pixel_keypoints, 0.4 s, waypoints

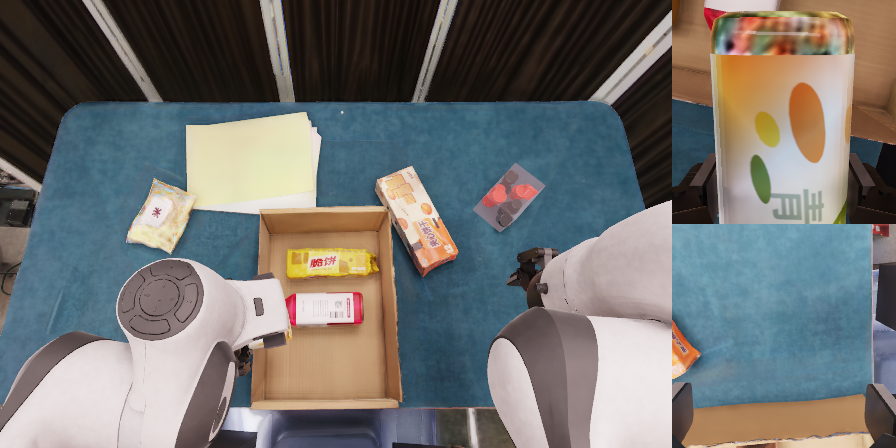R 247 125 558, -1 35 94, -7 93 -35, 85. L -149 170 649, -1 33 94, 22 92 -32, 55. Camera 876, 1 -33 -94

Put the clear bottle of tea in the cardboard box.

L400651498419691502414632496
